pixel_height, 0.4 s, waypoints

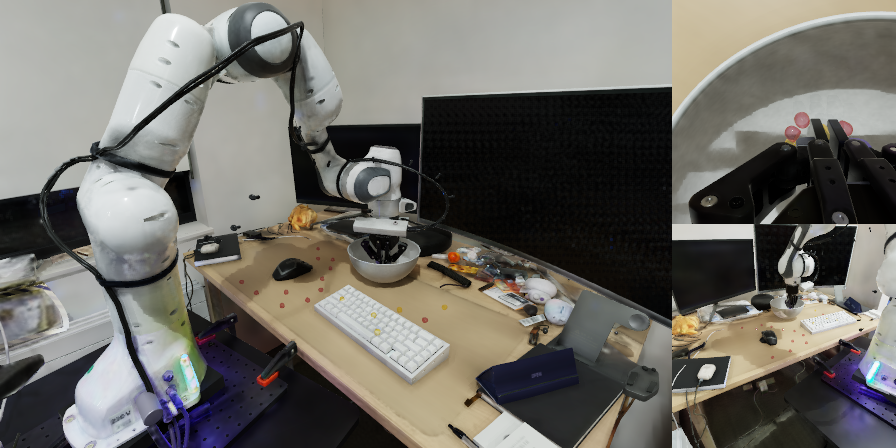R 120 461 884, -1 100 1, -94 -1 34, 9. Camera 503, -1 34 94, 100 4 0

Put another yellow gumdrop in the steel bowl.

R383269043498501499491
